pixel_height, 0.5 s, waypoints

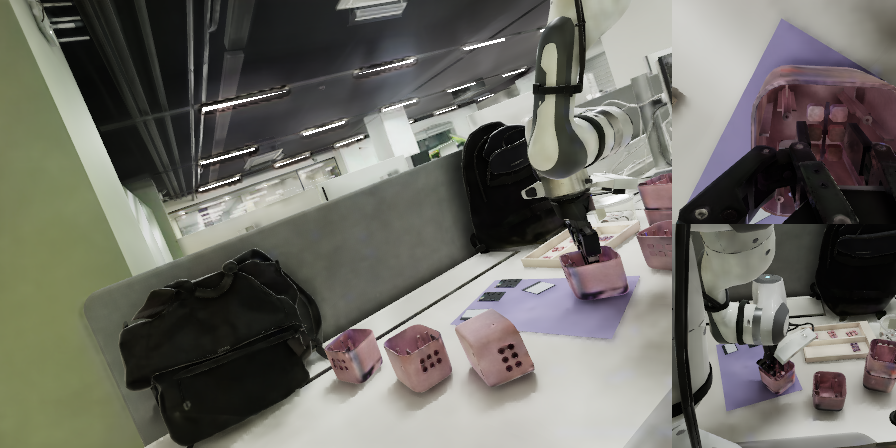R 471 332 715, 0 100 0, -40 0 -92, 28. Camera 399, -3 7 100, 93 36 0

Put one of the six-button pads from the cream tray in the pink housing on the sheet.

R593268057500502500472
